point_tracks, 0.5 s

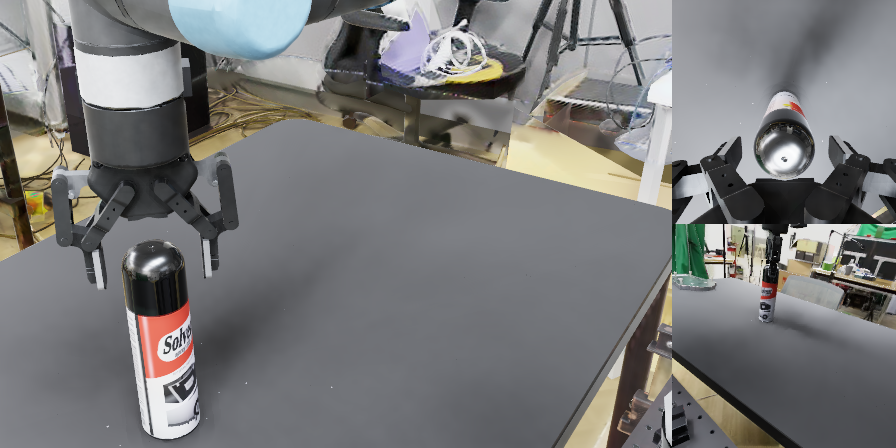R -151 39 709, 0 88 47, 98 -10 18, 78. Camera 535, 0 -88 -47
0: (138.6, 135.9, 0.653)
1: (94.0, 276.9, 0.700)
2: (213.7, 264.1, 0.718)

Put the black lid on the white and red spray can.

0: (128.4, 48.6, 0.620)
1: (77.5, 203.0, 0.667)
2: (212.3, 190.8, 0.686)
